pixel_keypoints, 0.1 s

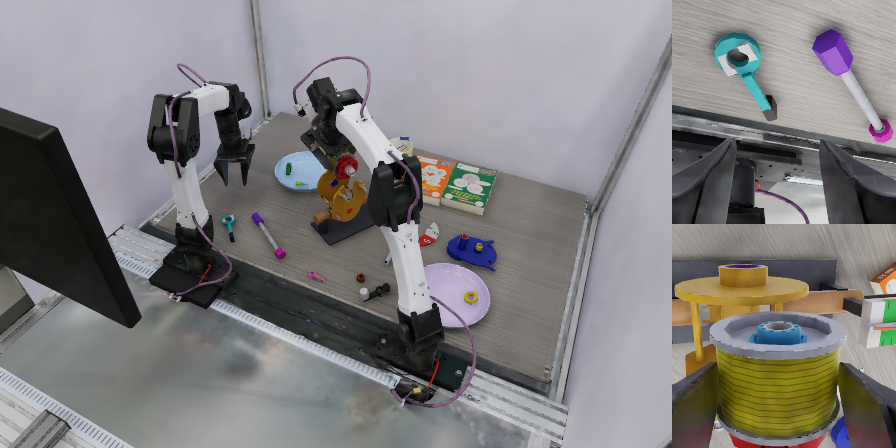R 7 -169 1298, -5 21 98, 78 -60 17, 66. L -280 -123 1406, 7 76 64, 100 -1 -9, 45. Camera 1006, 0 -73 -69

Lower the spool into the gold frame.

R505376497496409500509394495 L395395520416446516397453509
